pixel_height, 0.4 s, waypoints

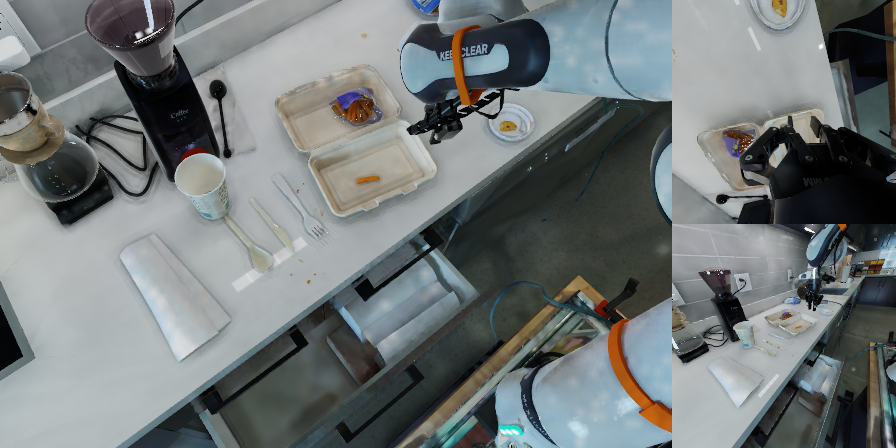R 186 740 570, -2 100 -2, 22 -2 -97, 34. Camera 836, 0 89 45, 100 0 0

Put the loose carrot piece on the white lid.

R371156089503503498499
